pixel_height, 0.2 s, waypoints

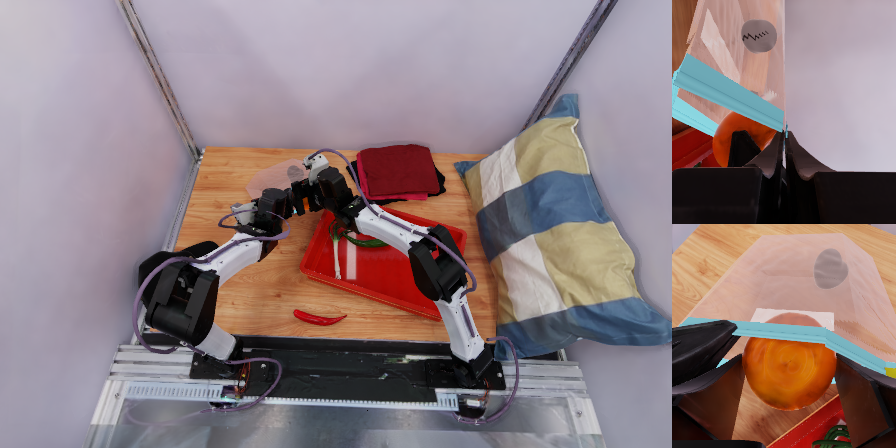R -82 852 631, -59 42 69, 79 14 59, 80. L -136 816 617, -10 43 90, -22 -89 40, 2. Camera 995, 1 85 53, 100 -1 0

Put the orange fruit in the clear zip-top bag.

R305194143501500501461 L286192178500501500498
